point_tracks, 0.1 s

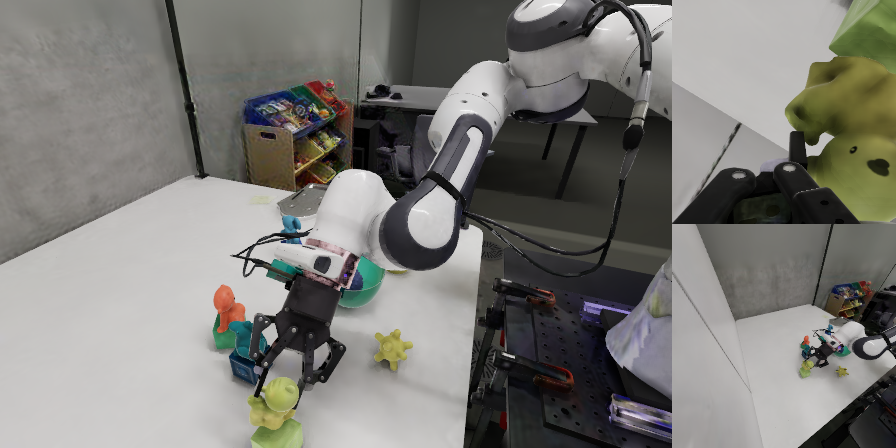R -82 236 473, -35 91 -21, 91 39 16, 51. Camera 571, 0 -86 -50
0: (308.8, 310.6, 0.498)
1: (252.4, 386.3, 0.467)
2: (300.7, 402.2, 0.478)

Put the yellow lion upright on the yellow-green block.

0: (307.8, 315.5, 0.500)
1: (263.8, 396.1, 0.467)
2: (285.4, 403.6, 0.472)
